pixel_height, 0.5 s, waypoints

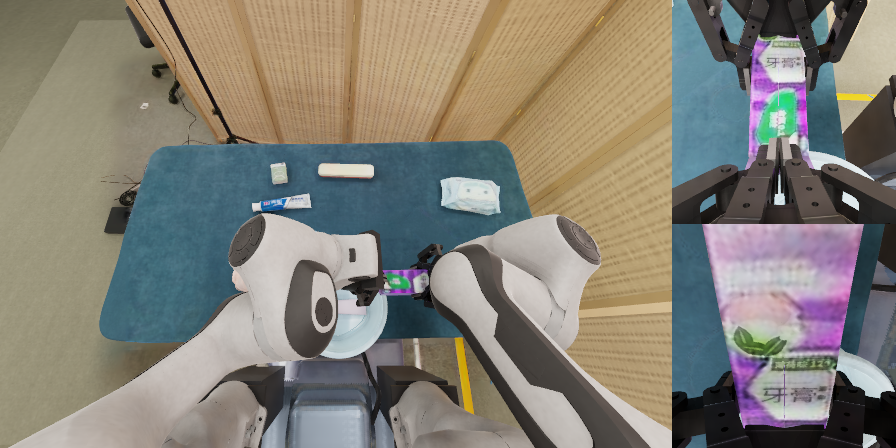R 188 610 109, -34 94 0, 1 1 -100, 50. L 91 554 108, 61 79 1, 1 0 -100, 1. Camera 803, 0 92 39, 100 0 0

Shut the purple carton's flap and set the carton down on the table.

R417282193500500500460 L366282208500500514499
